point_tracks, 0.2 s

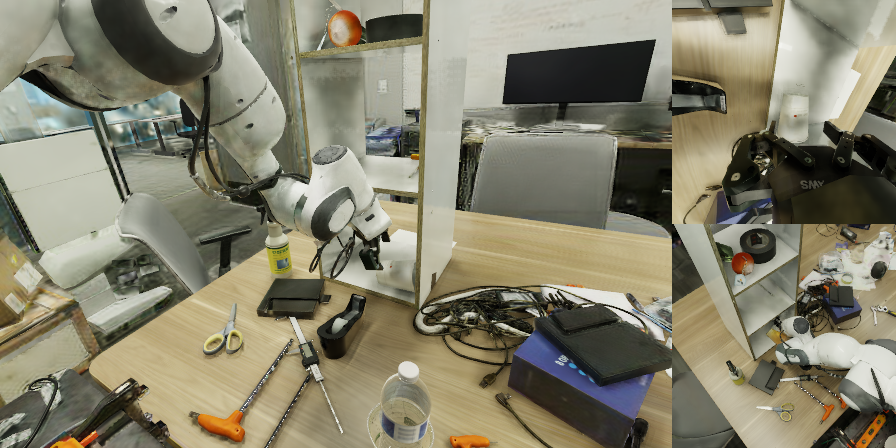R 122 80 852, 38 63 68, 29 -78 56, 80. Camera 563, -7 -91 -41
0: (368.9, 226.0, 0.771)
1: (379.4, 271.8, 0.824)
2: (387.5, 239.6, 0.880)

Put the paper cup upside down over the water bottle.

0: (371.4, 232.2, 0.778)
1: (381.8, 276.2, 0.835)
2: (392.3, 243.6, 0.884)
